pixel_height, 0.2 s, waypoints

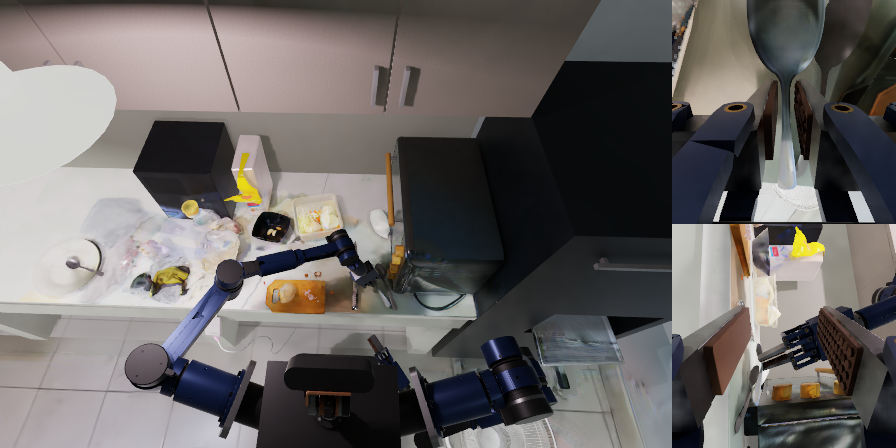R 119 1285 294, -54 -12 83, 7 -99 -9, 44. L 137 1297 514, 32 94 12, 84 -34 43, 11. Camera 1343, -1 86 52, 100 1 0

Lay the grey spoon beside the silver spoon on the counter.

R373340058500500500501 L373283033499500500494
